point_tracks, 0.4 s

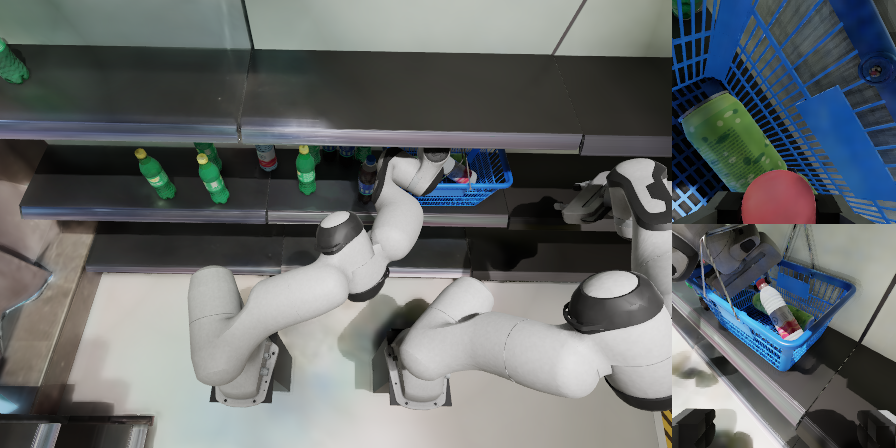R 644 -77 1037, -45 -11 88, 75 -58 32, 78. L 318 -240 1288, 16 -14 98, 57 -79 -21, 34. Camera 1159, 1 -47 -88
0: (617.5, 198.4, 0.931)
1: (558.9, 206.2, 1.022)
2: (578.7, 186.6, 1.053)
10: (431.5, 152.5, 1.171)
11: (433.5, 147.5, 1.282)
12: (423.7, 160.5, 1.293)

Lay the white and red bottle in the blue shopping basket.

0: (617.5, 198.3, 0.931)
1: (559.0, 206.2, 1.021)
2: (578.8, 186.6, 1.052)
10: (431.9, 153.7, 1.199)
11: (427.3, 158.3, 1.319)
12: (424.3, 163.2, 1.319)
